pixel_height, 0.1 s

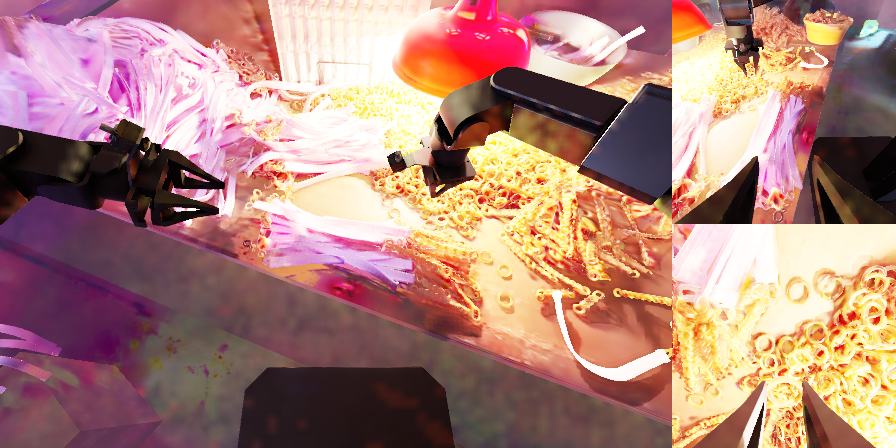R 191 473 359, 0 100 -2, -17 2 99, 26. L -177 352 251, 94 34 1, 0 1 -100, 41. Base. Camera 578, 0 86 50, 100 0 0

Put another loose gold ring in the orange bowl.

R462192118501507499483 L213197226500500500501 B500500500
